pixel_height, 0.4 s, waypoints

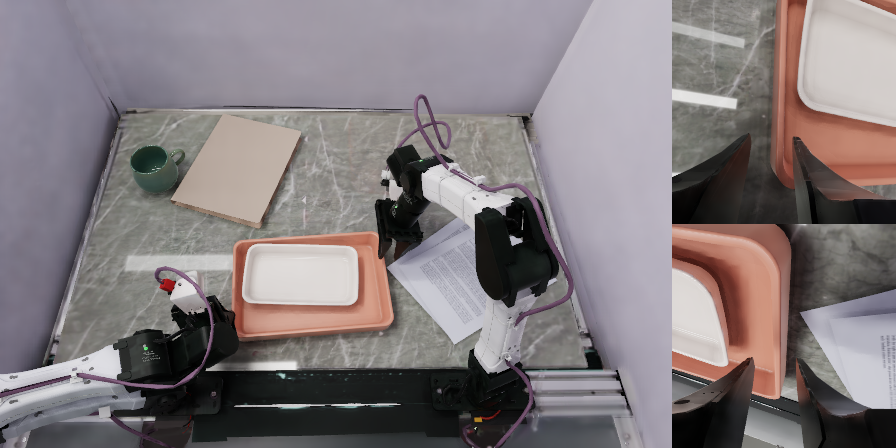R 134 894 483, -28 96 -3, 95 28 12, 36. L -213 894 332, 6 51 86, 95 -30 11, 35. Camera 966, 2 85 52, 100 -2 0

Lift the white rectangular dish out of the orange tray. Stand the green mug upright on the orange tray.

R389250081501501502499 L221315073500500499501
